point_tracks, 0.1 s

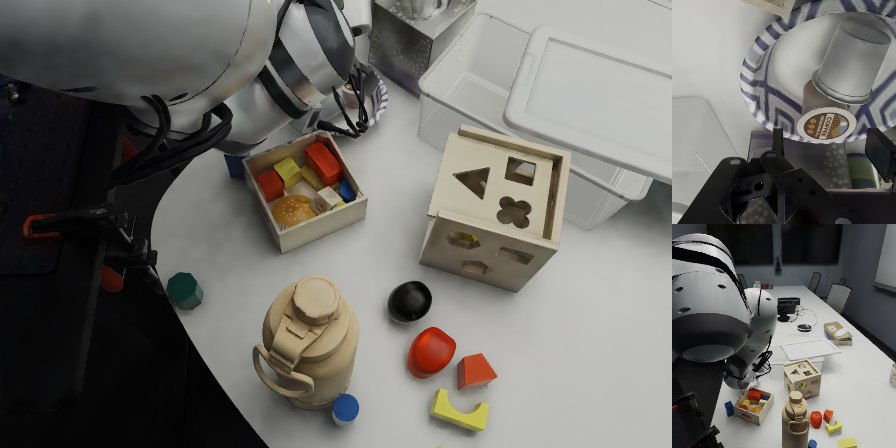R 22 -220 772, 36 7 93, -74 -59 33, 64. Camera 663, 1 -46 -89
0: (319.3, 45.2, 0.661)
1: (371.9, 91.1, 0.758)
2: (330.2, 63.4, 0.786)

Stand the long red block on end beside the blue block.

0: (312.7, 31.4, 0.630)
1: (364.7, 110.6, 0.710)
2: (315.4, 74.4, 0.760)
